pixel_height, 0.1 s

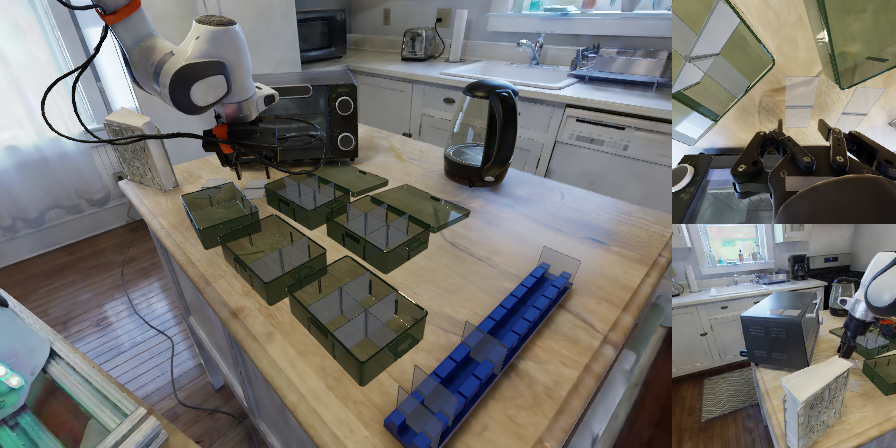R -211 353 777, -2 96 29, -100 -1 -5, 66. Camera 384, -2 54 84, 100 4 0

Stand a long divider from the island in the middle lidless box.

R256179021500499499500
